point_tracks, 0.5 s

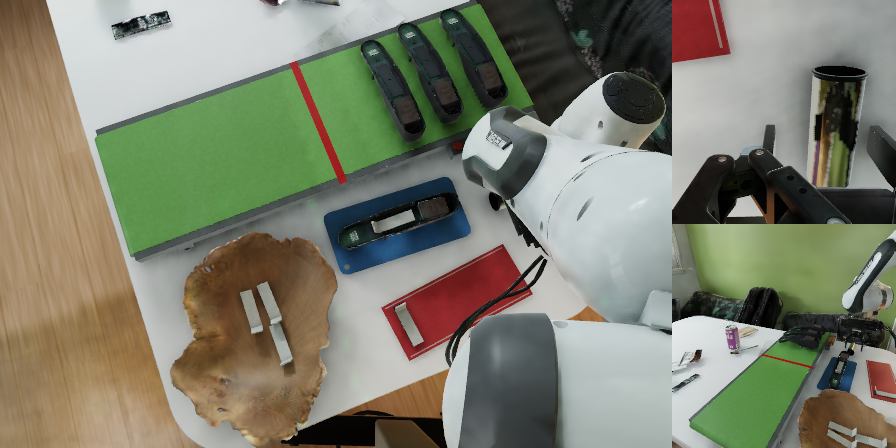R 318 -47 877, 0 26 97, -31 -92 25, 70. Camera 854, 1 -24 -97
0: (550.4, 171.3, 0.761)
1: (532.6, 220.8, 0.866)
2: (511.7, 173.0, 0.888)

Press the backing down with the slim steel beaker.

0: (550.9, 168.9, 0.765)
1: (525.5, 203.1, 0.877)
2: (517.3, 184.2, 0.885)
